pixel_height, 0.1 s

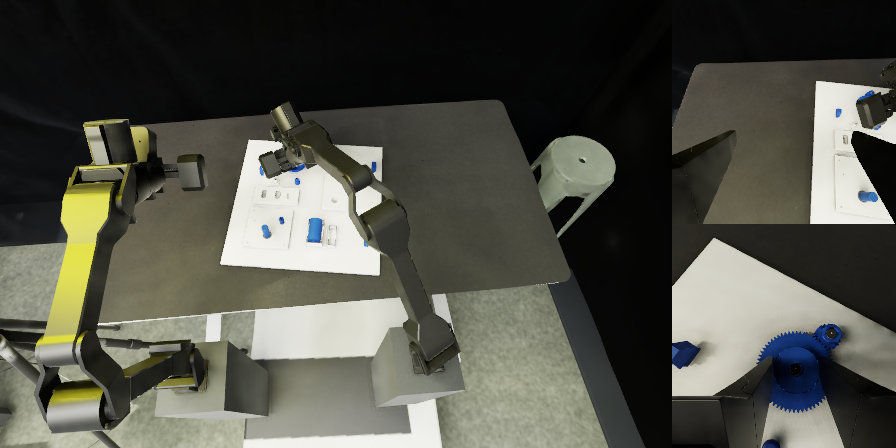R -118 829 637, -24 84 49, 89 -1 45, 29. L -330 600 443, -5 66 75, 100 1 6, 86. Camera 865, 0 88 47, 100 0 0

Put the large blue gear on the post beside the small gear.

R294159033500500500489 L166167265500500500500
